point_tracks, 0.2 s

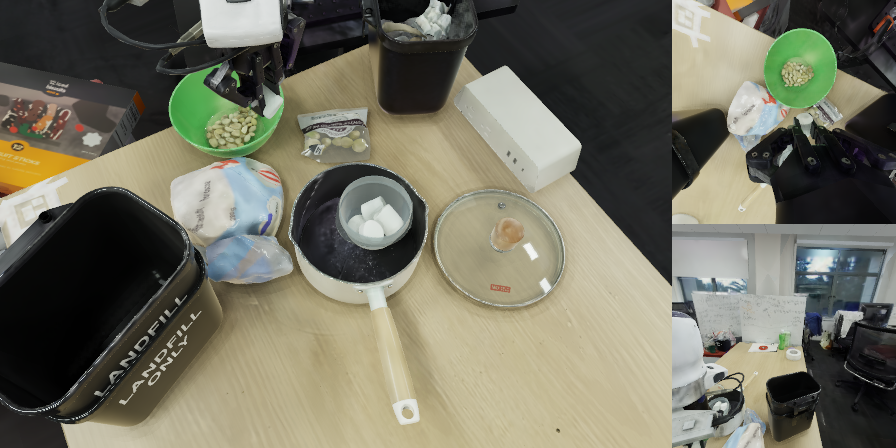R -85 -150 623, -1 42 91, 63 -70 33, 22. Camera 632, 0 -45 -89
0: (250.7, 21.5, 0.514)
1: (253.0, 110.0, 0.616)
2: (276.6, 88.5, 0.630)

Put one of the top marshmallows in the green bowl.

0: (221.5, 9.4, 0.527)
1: (228.5, 100.5, 0.627)
2: (251.8, 79.5, 0.642)
